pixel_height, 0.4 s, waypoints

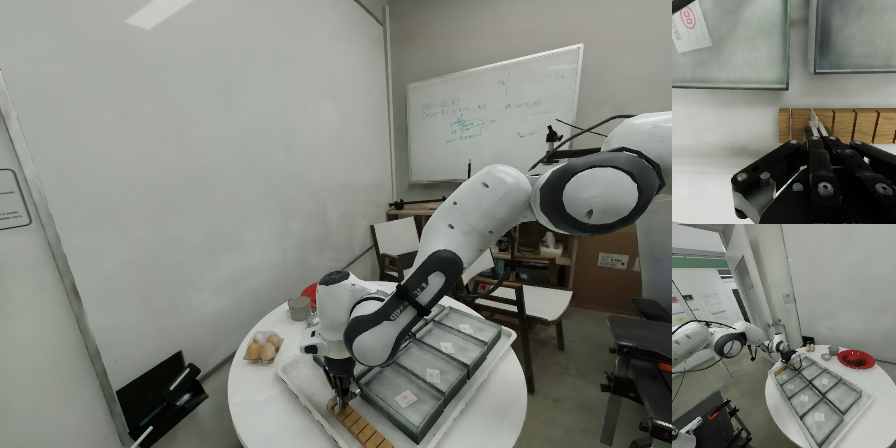R -34 590 537, -3 100 1, 64 3 -77, 2. Camera 628, -2 24 97, 100 9 0

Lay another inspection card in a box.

R339377115500500501498
